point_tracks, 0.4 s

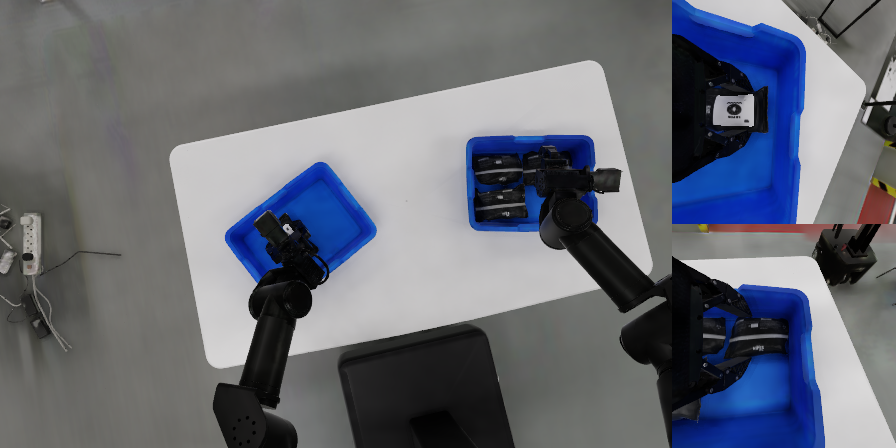R 536 -142 1215, 21 -22 95, 2 97 22, 76. L -136 27 1216, -27 -26 93, 76 -64 4, 65. Camera 1233, 0 -7 -100
0: (552.5, 175.0, 1.101)
1: (543.2, 150.8, 1.204)
2: (540.3, 187.7, 1.226)
10: (292.0, 248.5, 1.104)
11: (296.3, 223.9, 1.217)
12: (271.1, 245.0, 1.214)

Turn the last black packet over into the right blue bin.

0: (557.5, 178.1, 1.062)
1: (547.3, 150.7, 1.165)
2: (544.0, 192.6, 1.189)
10: (293.2, 251.3, 1.071)
11: (294.8, 228.1, 1.184)
12: (274.2, 245.3, 1.181)
